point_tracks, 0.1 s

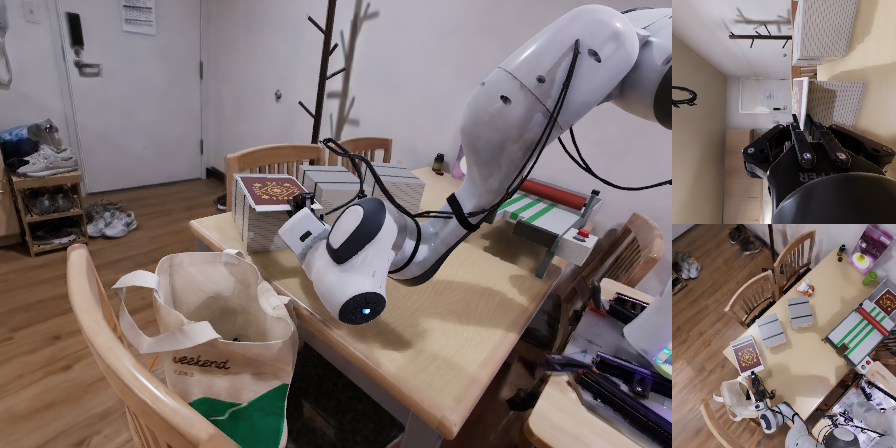R -94 -35 766, -38 -45 81, -14 89 43, 19. Camera 439, 15 -89 -42
0: (310.8, 233.8, 0.669)
1: (293.6, 199.3, 0.758)
2: (291.9, 215.7, 0.774)

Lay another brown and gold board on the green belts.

0: (309.6, 235.3, 0.672)
1: (292.1, 204.8, 0.765)
2: (291.2, 213.2, 0.773)
